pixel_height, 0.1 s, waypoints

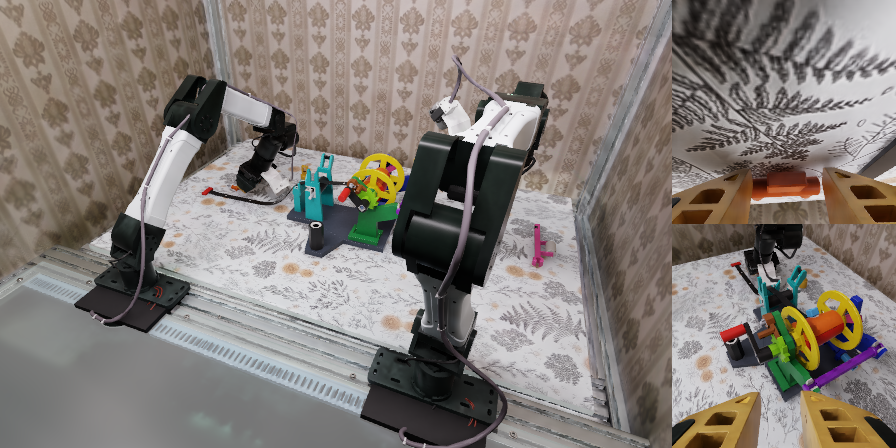R 162 327 659, -58 45 68, 76 -1 65, 21. L -260 584 1021, -48 86 19, -42 -4 -91, 39. Camera 598, 0 58 82, 100 0 0

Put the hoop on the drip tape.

R424162271499500500501 L248180033505509495499
